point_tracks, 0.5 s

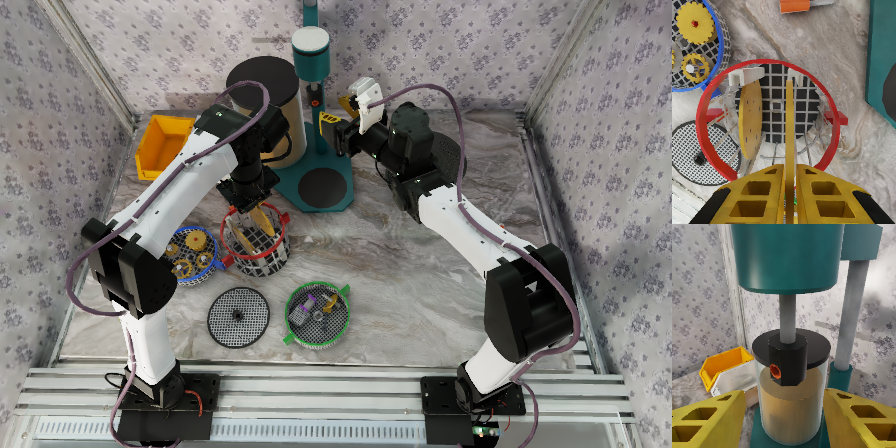R -3 -213 740, -70 -61 36, 71 -62 33, 44. L -170 -42 812, -10 39 92, 74 -59 33, 4. Camera 877, -2 -48 -88
0: (382.4, 145.0, 0.697)
1: (322.1, 119.3, 0.730)
2: (346.5, 101.2, 0.751)
10: (246.8, 174.2, 0.702)
11: (257.8, 200.3, 0.816)
12: (248.3, 207.0, 0.808)

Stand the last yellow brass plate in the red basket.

10: (247.0, 172.4, 0.699)
11: (258.1, 198.9, 0.813)
12: (250.3, 204.5, 0.807)
